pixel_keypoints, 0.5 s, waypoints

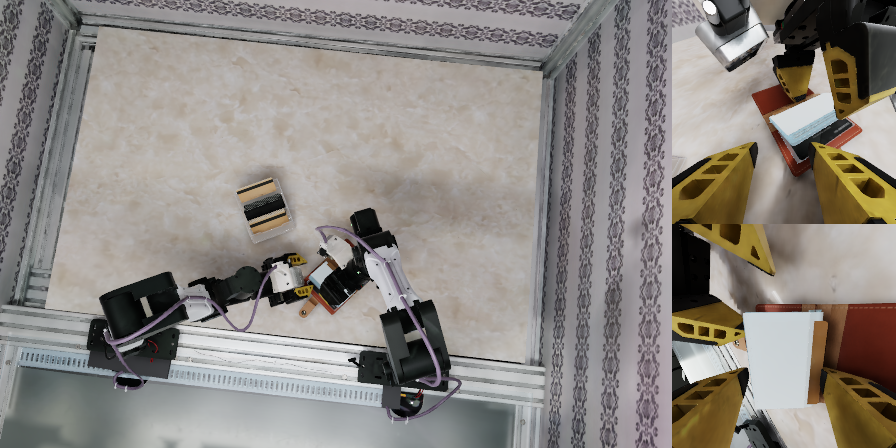R 4 138 1416, -47 40 79, 60 -51 62, 68. L -69 116 1422, 87 -16 47, 27 95 -17, 50. Camera 1451, 0 -18 -98

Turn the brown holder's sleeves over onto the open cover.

R528565500491609501512578498 L423589502476597502468549503
